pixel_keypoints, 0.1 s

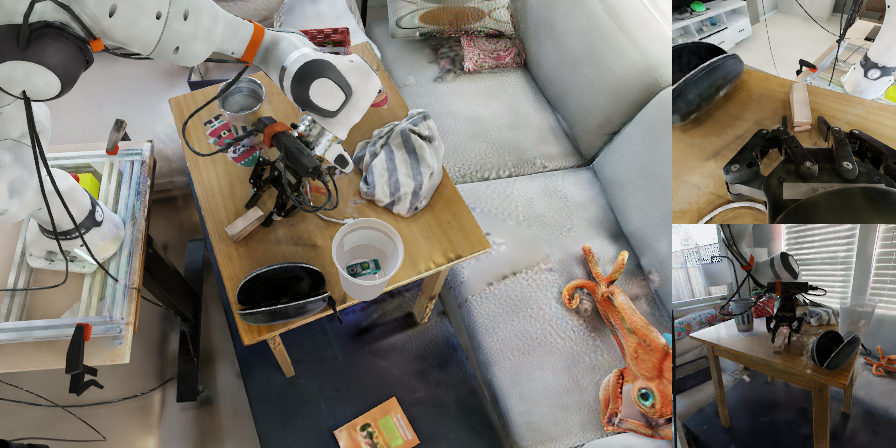R -152 -21 933, -61 75 27, -67 -66 34, 50. Camera 838, 0 -45 -89

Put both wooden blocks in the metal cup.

R459414500433501501414469499
